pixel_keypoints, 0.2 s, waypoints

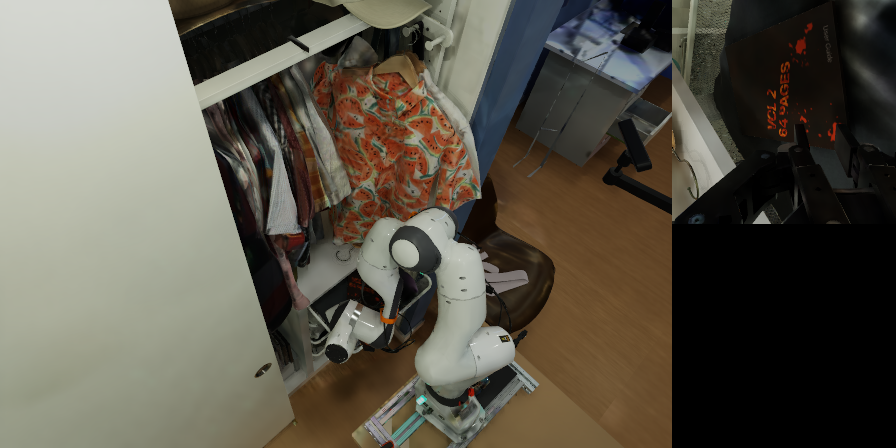R 76 305 1563, 22 -20 95, -20 95 25, 27. Camera 1409, 0 -58 -81

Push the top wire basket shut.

R517645495523617497521630495
